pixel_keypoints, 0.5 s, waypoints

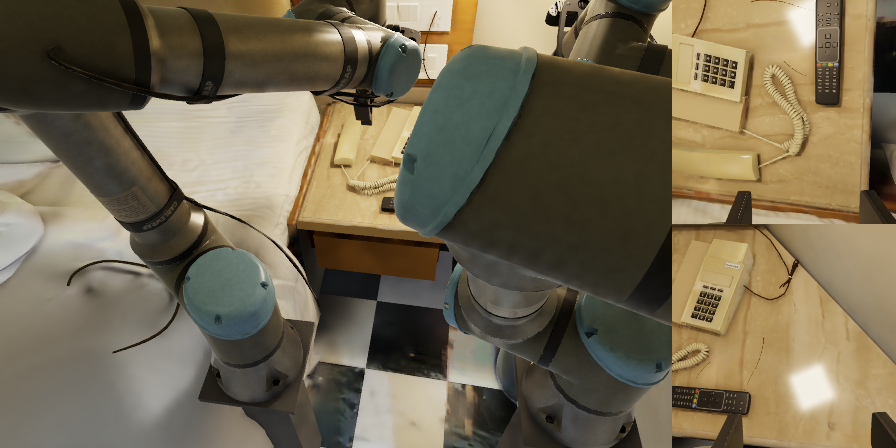R 365 -212 849, 3 21 98, 100 7 -5, 76. L 66 -230 937, 12 44 89, -17 89 -42, 66. Camera 1023, -8 -66 -74

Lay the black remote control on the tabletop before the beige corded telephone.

done
